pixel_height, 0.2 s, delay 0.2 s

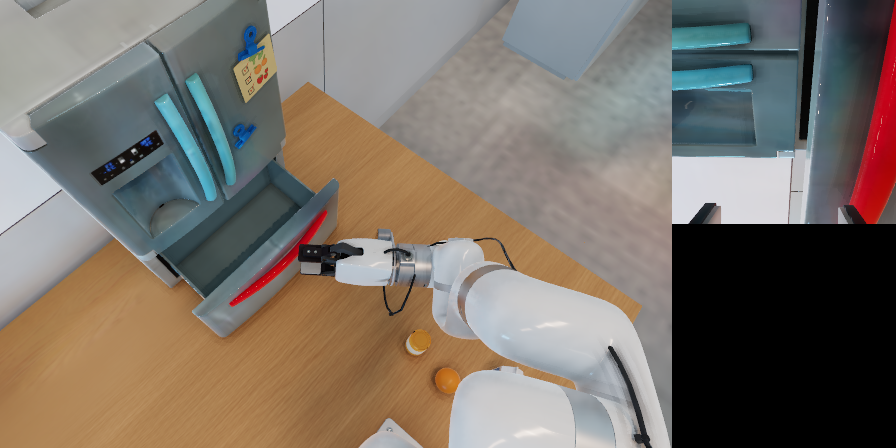R -48 734 286, -100 -1 5, 0 100 1, 59. Camera 952, 1 90 44, 100 -1 0

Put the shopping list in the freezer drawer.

R300233272527507490530
